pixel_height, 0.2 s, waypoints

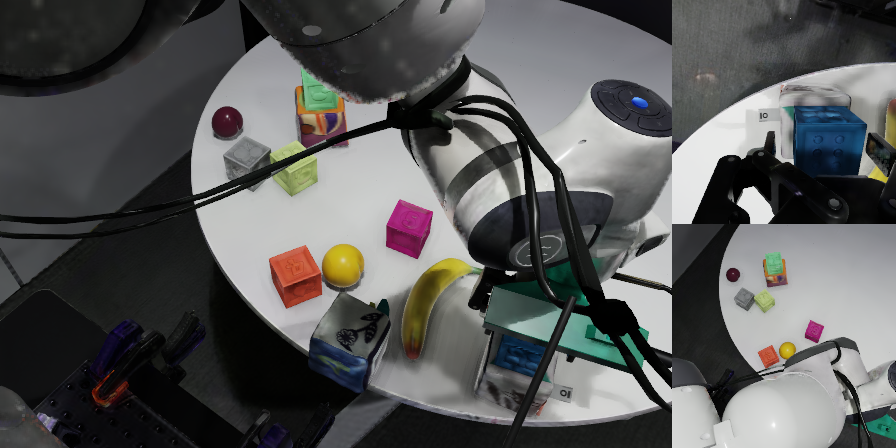R 220 648 367, -1 100 -1, -93 0 37, 88. Camera 754, 0 77 64, 100 0 0

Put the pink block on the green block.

R537316159500500500500
